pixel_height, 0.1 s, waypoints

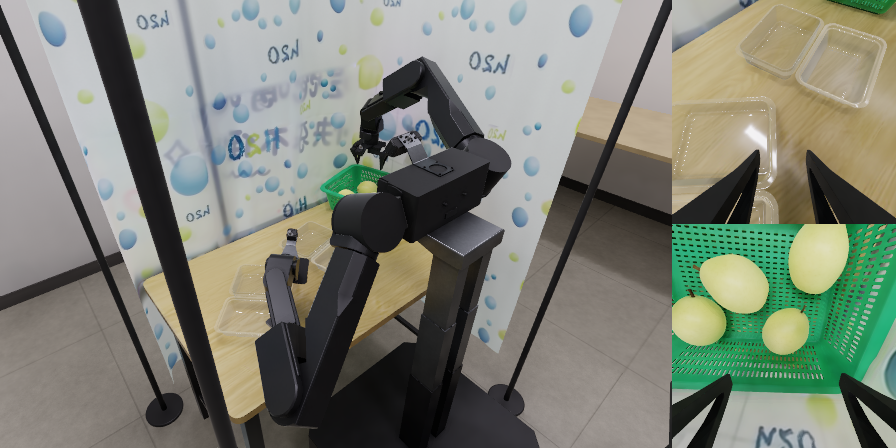R 132 703 1446, -1 100 0, -87 -1 50, 99. L -118 751 862, 7 71 70, 99 2 -12, 43. Camera 864, 0 56 83, 100 0 0

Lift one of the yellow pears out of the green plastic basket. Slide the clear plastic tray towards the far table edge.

R370164161501500500499 L291275106499497499502
